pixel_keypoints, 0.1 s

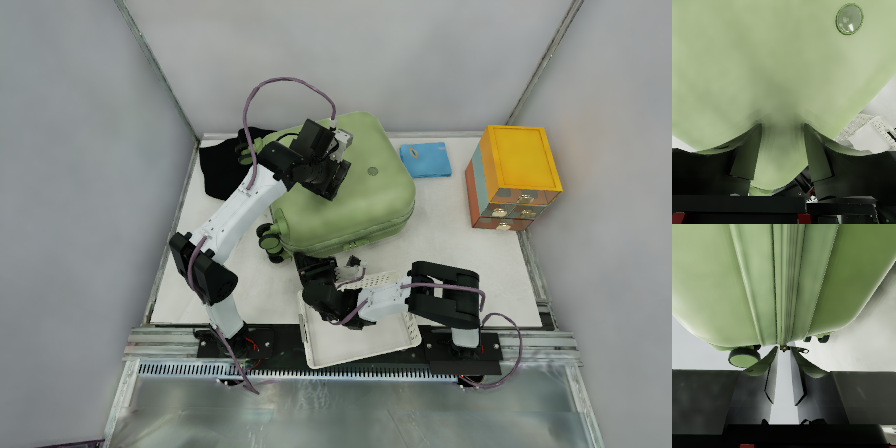R -98 90 911, -29 -71 64, 14 64 76, 15. L -26 -95 861, 34 -5 94, 83 49 -27, 55. Camera 956, -3 -49 -87

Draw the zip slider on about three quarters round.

R493598512482541520484547507 L470449520500470519474448521
